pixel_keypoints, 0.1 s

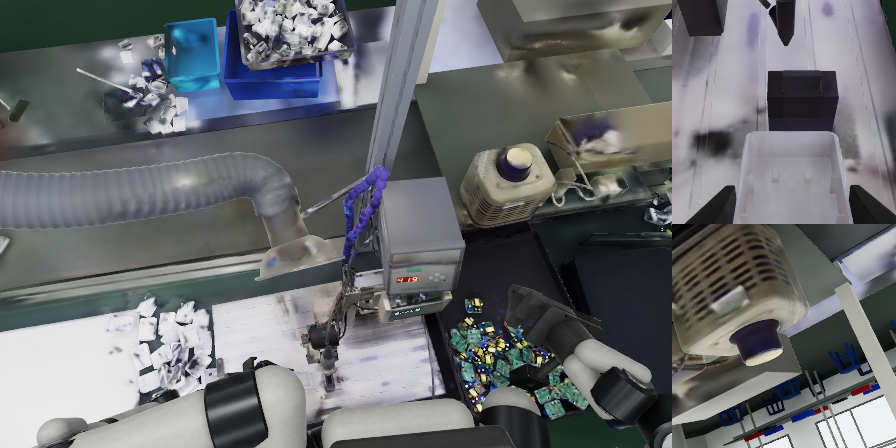R 330 127 719, -4 -40 92, -89 -40 -21, 89. L -99 335 931, 88 6 47, 17 88 -45, 37. Camera 1063, 0 -44 -90

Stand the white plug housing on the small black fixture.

L403745501459742508457727490
